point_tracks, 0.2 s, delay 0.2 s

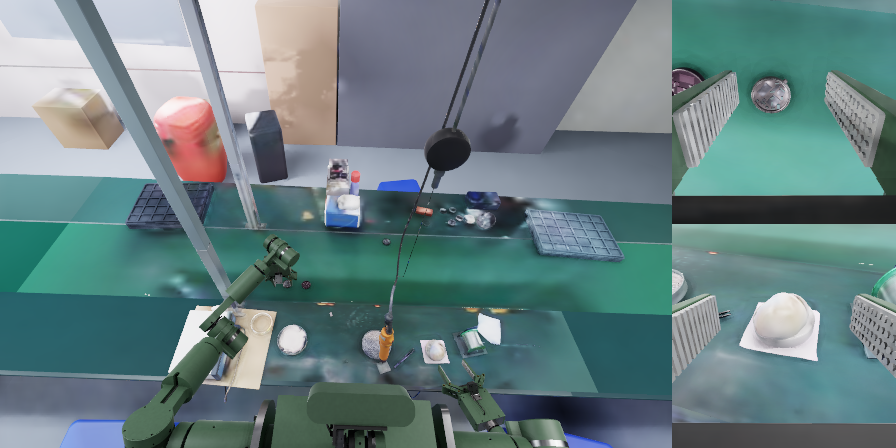R 404 494 1101, -21 -41 89, 97 -17 16, 82. L -225 252 1332, -2 56 83, -100 3 -5, 60. Camera 1249, 1 -64 -77
0: (471.4, 395.2, 0.994)
1: (437.5, 368.2, 1.093)
2: (464.3, 361.2, 1.109)
10: (279.4, 271.1, 1.232)
11: (273.5, 283.8, 1.330)
12: (292.5, 283.0, 1.334)

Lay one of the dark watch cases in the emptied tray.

0: (471.3, 395.2, 0.994)
1: (437.1, 368.3, 1.093)
2: (464.6, 361.1, 1.109)
10: (283.0, 264.4, 1.261)
11: (277.0, 276.5, 1.361)
12: (295.5, 275.8, 1.364)
